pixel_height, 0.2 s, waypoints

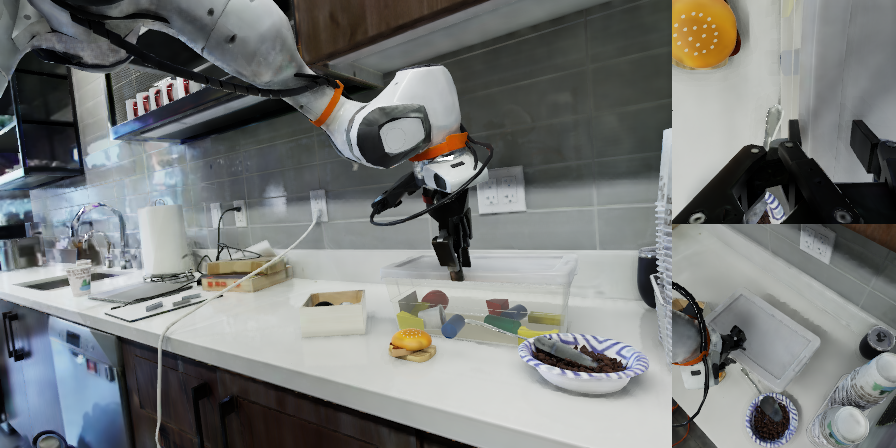R 208 142 687, 18 94 28, 55 -33 77, 43. Camera 279, -1 6 100, 100 10 0

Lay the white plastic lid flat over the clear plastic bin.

R457255162500500500501
